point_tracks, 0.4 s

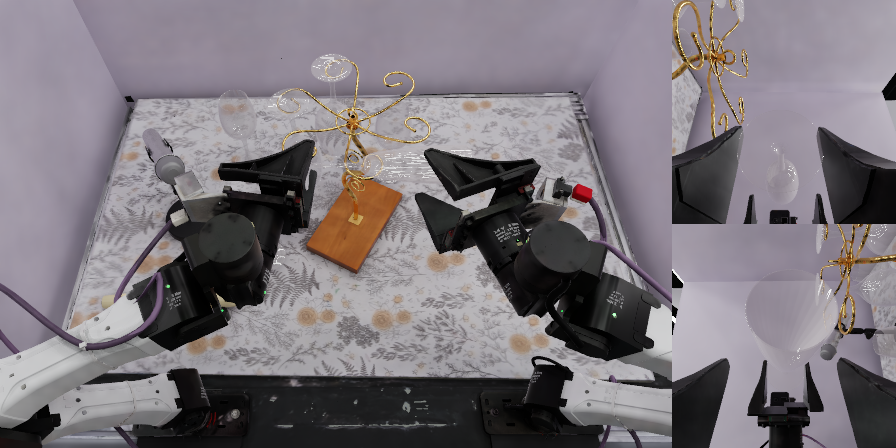R 123 -57 633, -35 -80 48, 2 51 86, 89. L -43 -79 655, 16 -85 50, -2 -51 -86, 63. Camera 934, -3 -52 -86
0: (480.1, 257.9, 0.575)
1: (440.5, 151.3, 0.587)
2: (427.6, 202.5, 0.680)
10: (283.7, 242.8, 0.595)
11: (301.0, 142.7, 0.620)
12: (305.7, 181.7, 0.691)

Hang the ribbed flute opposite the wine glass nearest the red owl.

0: (511.5, 285.4, 0.569)
1: (457.2, 182.8, 0.582)
2: (450.6, 229.7, 0.676)
10: (283.7, 242.8, 0.595)
11: (301.4, 146.3, 0.626)
12: (305.3, 178.7, 0.685)
